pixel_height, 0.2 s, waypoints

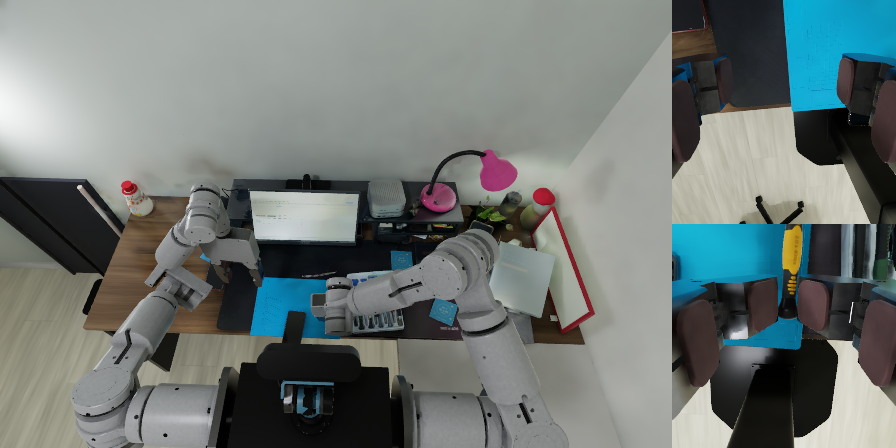R 9 1279 477, -1 98 18, 100 1 -1, 18. L -295 1127 551, 0 100 0, 99 0 -16, 96. Camera 1334, 1 82 57, 100 -1 0

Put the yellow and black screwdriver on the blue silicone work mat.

R331319047500501500499 L244279206501501500499
